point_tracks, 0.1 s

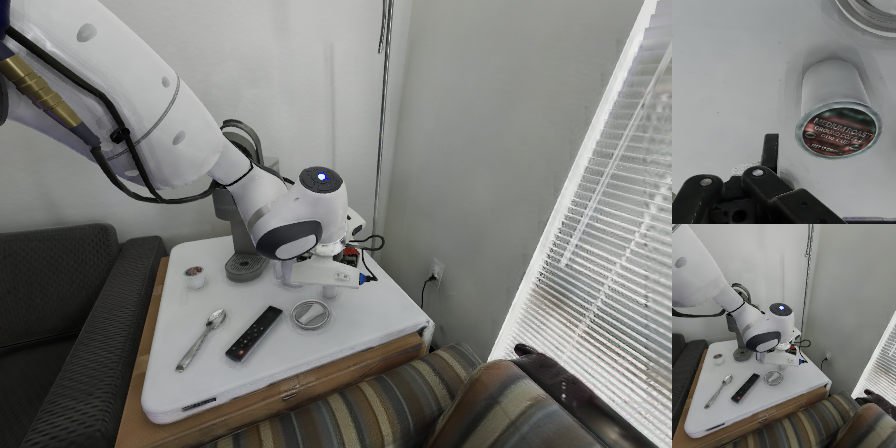R -19 136 704, 2 62 79, -99 -8 8, 75. Camera 500, 3 -89 -45
0: (326.5, 251.6, 0.609)
1: (346.7, 278.0, 0.700)
2: (310.5, 274.7, 0.708)

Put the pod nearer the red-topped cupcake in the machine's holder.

0: (326.3, 255.4, 0.612)
1: (346.8, 279.9, 0.705)
2: (311.2, 276.2, 0.714)
